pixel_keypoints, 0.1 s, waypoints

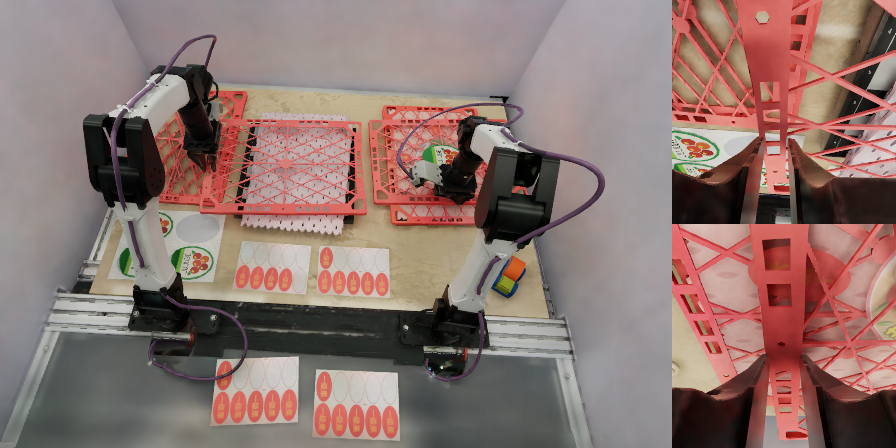R 322 -72 976, -9 46 89, 0 -89 46, 25. L -329 -152 950, -4 43 90, 100 0 4, 20. Camera 867, 2 -46 -89

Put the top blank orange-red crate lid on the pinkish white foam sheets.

R638422505619467508617454500 L365380534383425528373425529
